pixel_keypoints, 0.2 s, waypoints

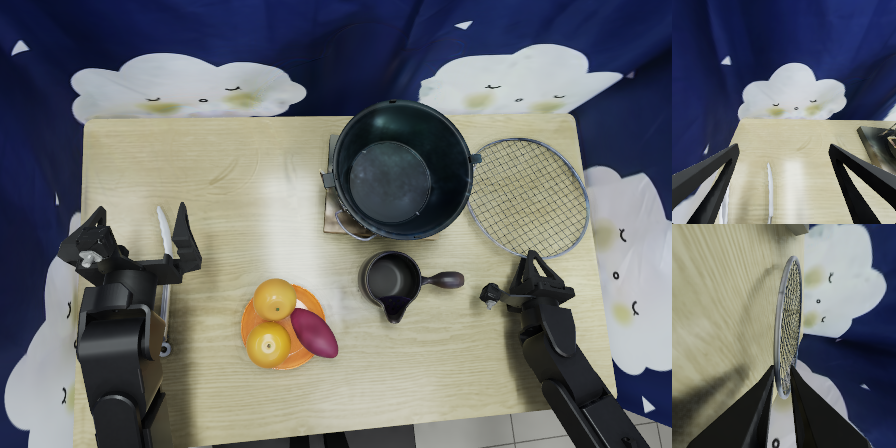R 362 65 714, 10 -82 57, 18 -54 -82, 18. L -256 -14 506, -11 -87 49, 99 -6 11, 99. Camera 733, 10 -15 -98

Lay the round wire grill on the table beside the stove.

R701641523678570541690549543 L294615500
